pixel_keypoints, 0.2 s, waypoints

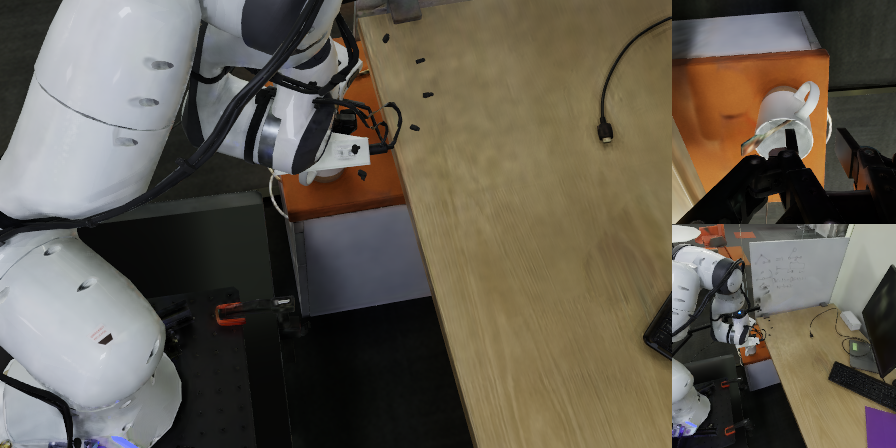R -36 -130 1326, 1 25 97, -99 11 -1, 36. Camera 1121, 0 -47 -88

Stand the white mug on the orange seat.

R474334501496373501458379501
